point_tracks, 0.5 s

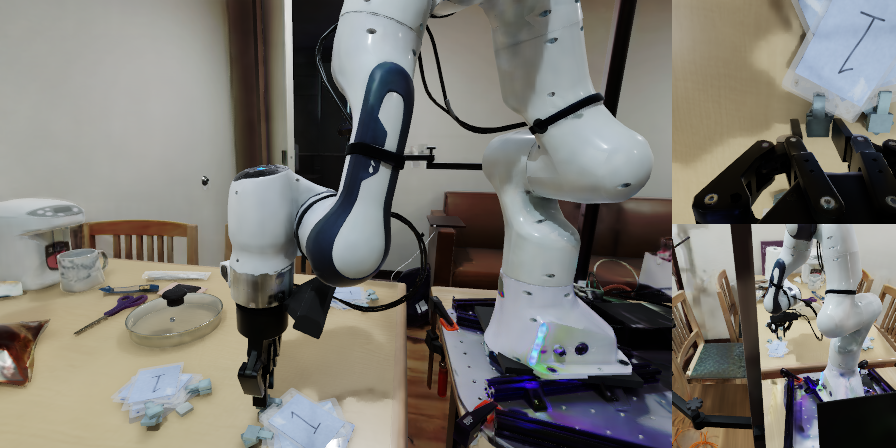R -113 260 534, -5 96 29, -11 28 -95, 33. Camera 417, 1 -97 -23
0: (263.3, 323.2, 0.499)
1: (269.0, 377.7, 0.559)
2: (258.3, 403.1, 0.508)

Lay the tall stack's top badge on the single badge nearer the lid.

0: (262.3, 325.6, 0.499)
1: (266.5, 380.4, 0.558)
2: (256.1, 405.8, 0.507)
